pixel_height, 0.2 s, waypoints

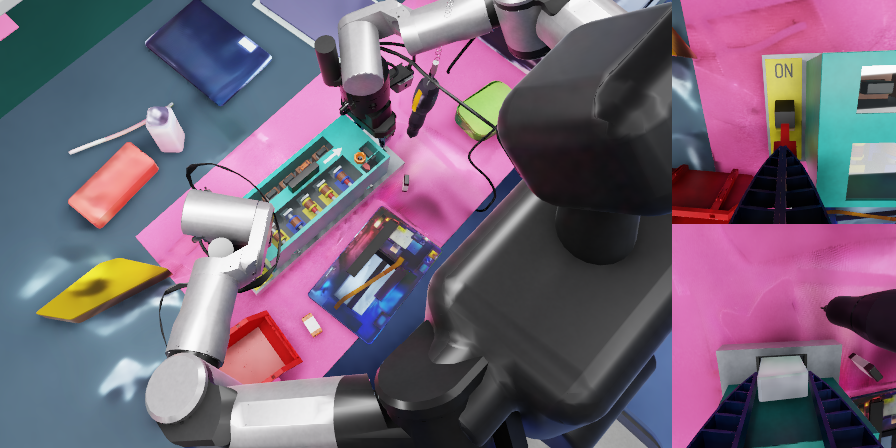R 73 1084 569, 15 99 2, 68 -9 -73, 50. L -171 1056 302, -9 99 9, 72 0 69, 0. Camera 1150, 0 94 33, 100 0 0

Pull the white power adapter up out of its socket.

R372136066500500500459 L244258094
